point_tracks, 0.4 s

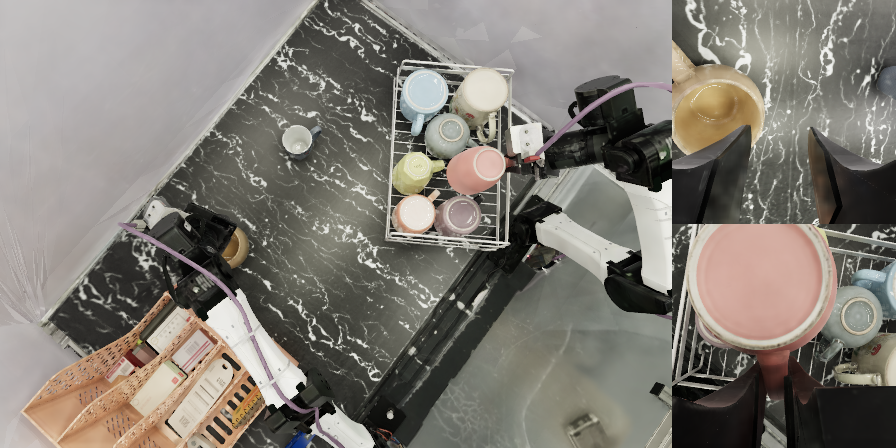R 304 -107 793, -75 8 66, -8 -100 3, 12. L -245 4 900, -27 -45 85, 54 -80 -25, 39. Camera 1057, 0 -13 -99
0: (577.3, 152.0, 0.714)
1: (504.6, 173.6, 0.793)
2: (502.9, 155.9, 0.794)
10: (219.5, 255.4, 0.798)
11: (224.0, 214.2, 0.893)
12: (210.4, 237.1, 0.907)

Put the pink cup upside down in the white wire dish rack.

0: (578.7, 153.2, 0.728)
1: (506.2, 171.7, 0.803)
2: (504.6, 160.7, 0.803)
10: (223.2, 257.4, 0.814)
11: (230.5, 220.5, 0.916)
12: (216.5, 243.3, 0.928)
